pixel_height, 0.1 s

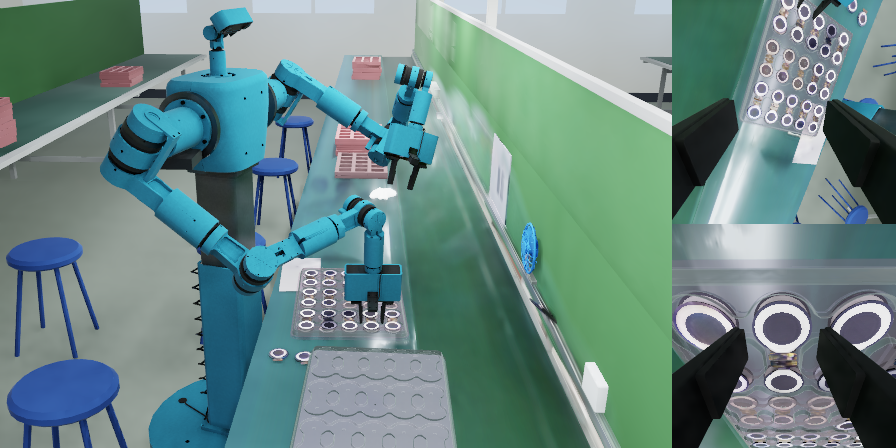R 92 855 1636, 0 98 21, -100 0 2, 47. L 185 576 1921, -25 92 -30, -90 -34 -29, 58. Camera 900, 0 34 94, 100 0 0

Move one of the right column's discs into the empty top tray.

R372318042500499500499 L400184322499500500499
